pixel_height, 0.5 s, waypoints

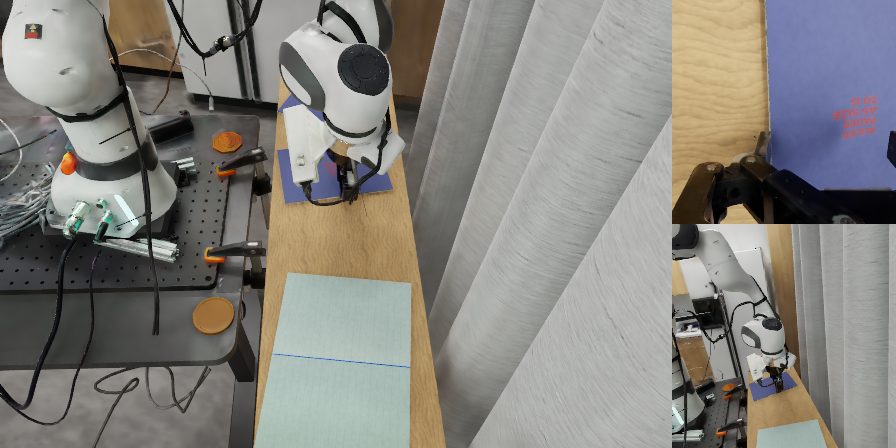R 10 702 670, -8 94 34, -15 -35 93, 85. Camera 748, 0 79 62, 100 0 0

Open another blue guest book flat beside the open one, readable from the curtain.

R342179035500499497499
